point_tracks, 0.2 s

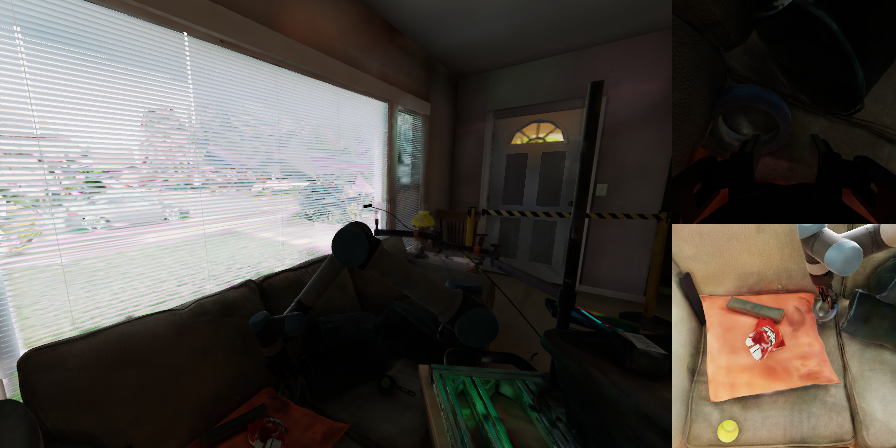R -183 611 1068, 33 90 28, 90 -22 -37, 44. Camera 905, -1 -99 -17
0: (277.7, 355.5, 1.034)
1: (283.0, 378.8, 1.080)
2: (296.5, 378.7, 1.056)

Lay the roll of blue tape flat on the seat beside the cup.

0: (284.0, 364.7, 1.055)
1: (288.4, 388.1, 1.097)
2: (302.1, 387.9, 1.074)
